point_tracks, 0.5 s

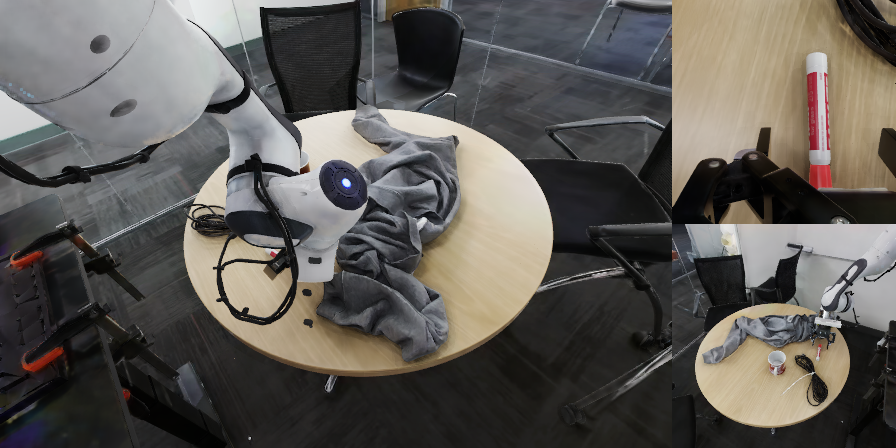R -101 72 696, -33 35 88, 64 -60 48, 80. Camera 577, -10 -69 -72
0: (302.6, 240.7, 0.591)
1: (271.9, 273.3, 0.672)
2: (304.9, 243.1, 0.720)

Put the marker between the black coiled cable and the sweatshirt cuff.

0: (296.2, 208.2, 0.522)
1: (260.7, 250.0, 0.601)
2: (301.1, 215.8, 0.653)
